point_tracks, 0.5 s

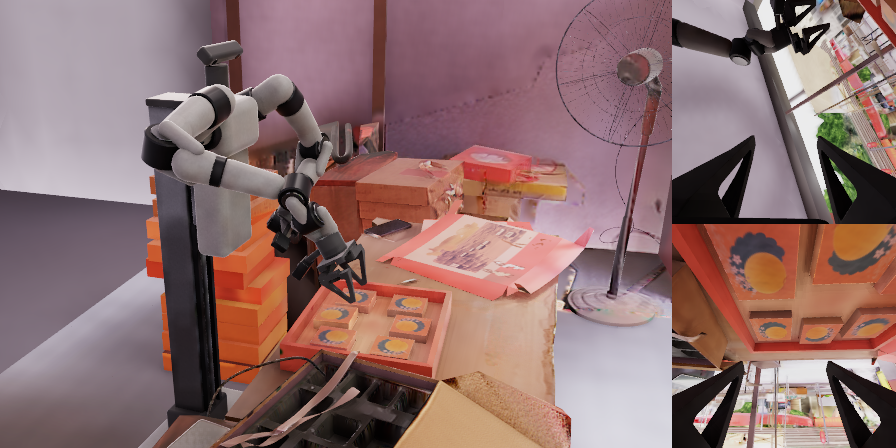R 44 139 1547, 49 86 16, 29 -33 90, 89. L -64 -31 1842, 43 -9 -90, 77 56 31, 68. Camera 824, 0 -94 -34
0: (329.0, 241.0, 1.528)
1: (349.4, 299.7, 1.499)
2: (362.9, 278.7, 1.596)
10: (293.1, 216.5, 1.950)
11: (324.1, 221.5, 1.855)
12: (297.2, 201.9, 1.828)

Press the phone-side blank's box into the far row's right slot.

done
